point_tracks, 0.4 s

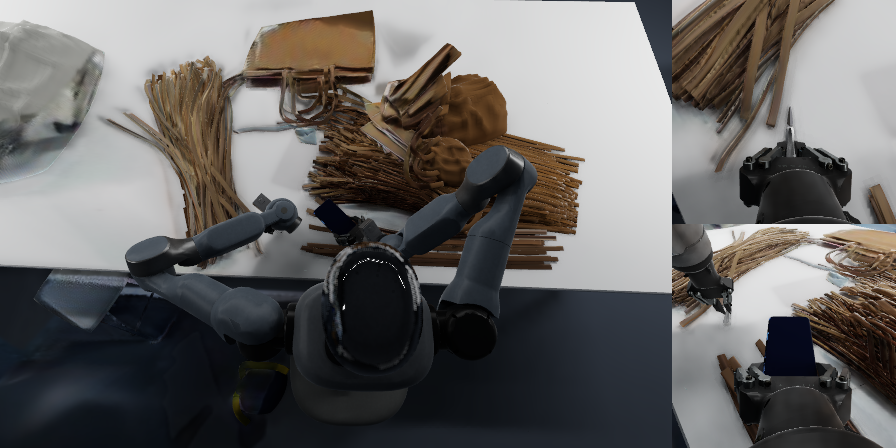R 21 7 1205, -48 -24 84, 72 -66 22, 82. L -237 5 1272, -26 12 96, 61 -75 26, 14. Camera 1215, -2 -33 -95
0: (360.1, 235.0, 1.104)
1: (331.4, 235.4, 1.194)
2: (351.9, 216.5, 1.216)
10: (275.9, 221.3, 1.157)
11: (276.0, 221.9, 1.276)
12: (270.0, 228.6, 1.267)

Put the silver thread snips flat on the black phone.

0: (360.1, 235.0, 1.104)
1: (335.6, 231.6, 1.198)
2: (347.9, 220.2, 1.212)
10: (268.6, 216.9, 1.125)
11: (269.7, 218.3, 1.244)
12: (265.5, 221.9, 1.239)
